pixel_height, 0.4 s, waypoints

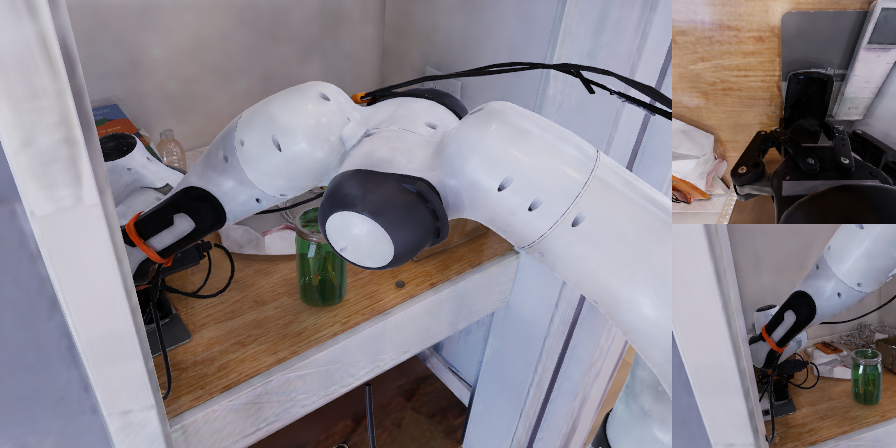R -342 738 770, -10 98 18, -83 1 -56, 66. Camera 756, 0 60 80, 100 0 0

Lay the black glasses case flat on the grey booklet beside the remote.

R142292017500501501460
